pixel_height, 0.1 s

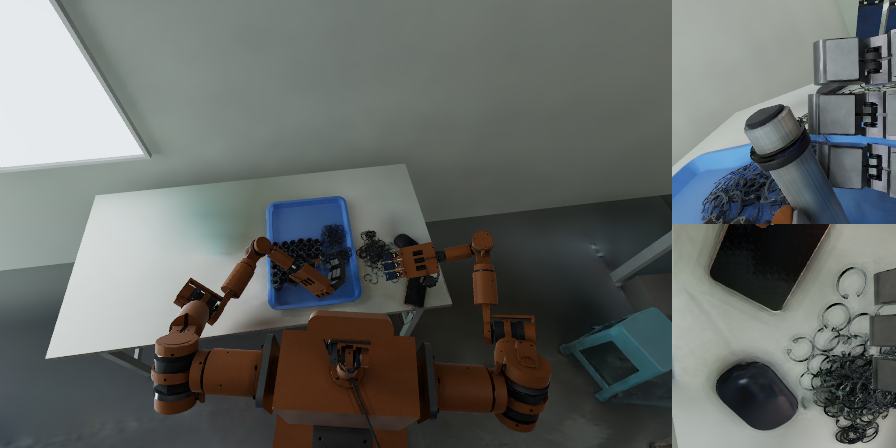R 320 1325 648, 41 87 28, 66 -7 -75, 86, tips -130 -42 140, -190 -137 125, -167 -169 125, -141 -194 112. L -49 1333 711, 23 10 97, 96 -20 -21, 26, tips -135 63 125, -126 99 122, -98 121 122, -74 144 110. Camera 1399, 0 83 56, 100 0 0

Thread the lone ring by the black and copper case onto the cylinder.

R414274075500497500499t500499500i500500500m501501500r501501500 L325263063500500500499t500499501i500500500
